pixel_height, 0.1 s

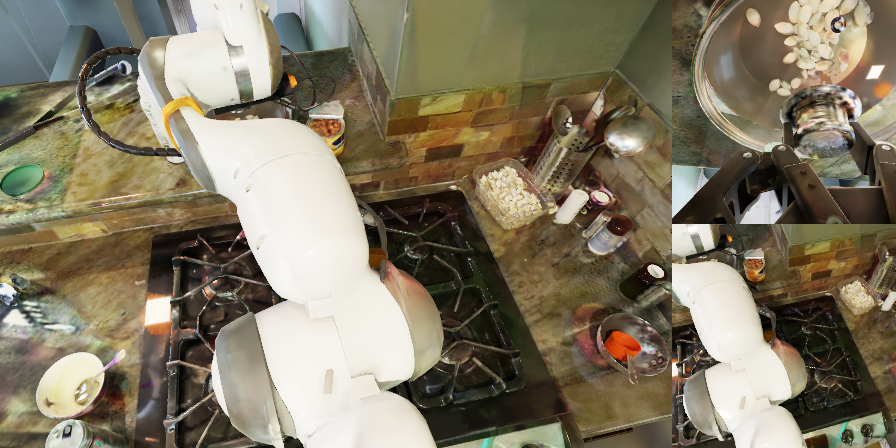R -203 506 692, -18 87 46, -92 1 -38, 44. Camera 814, 0 81 59, 100 0 0

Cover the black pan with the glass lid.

R236089311503499501460
